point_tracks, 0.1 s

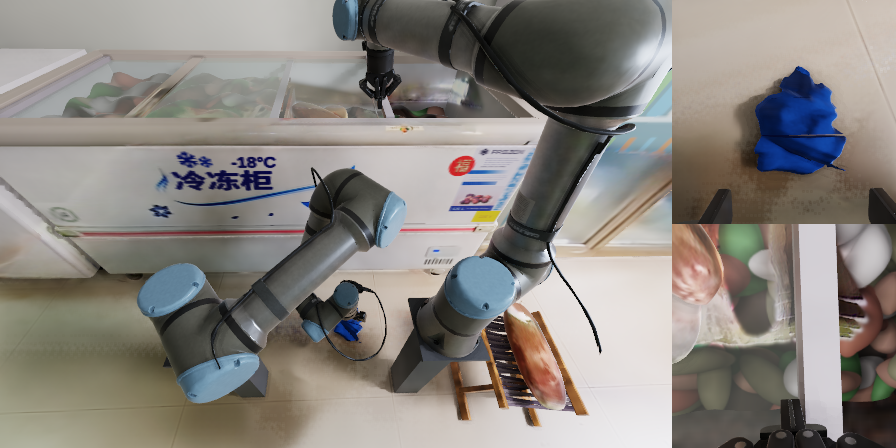R 141 -388 855, 12 54 83, 99 -10 -8, 0. L 43 367 1052, 6 50 87, 96 22 -19, 88. Camera 1220, 1 -68 -73
0: (380.2, 65.6, 0.755)
1: (376.5, 104.6, 0.856)
2: (382.7, 103.7, 0.854)
10: (346.2, 309.5, 0.948)
11: (360.1, 319.8, 1.042)
12: (334.0, 312.2, 1.062)

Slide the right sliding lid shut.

0: (406.8, 66.0, 0.757)
1: (400.0, 104.8, 0.857)
2: (406.4, 103.9, 0.856)
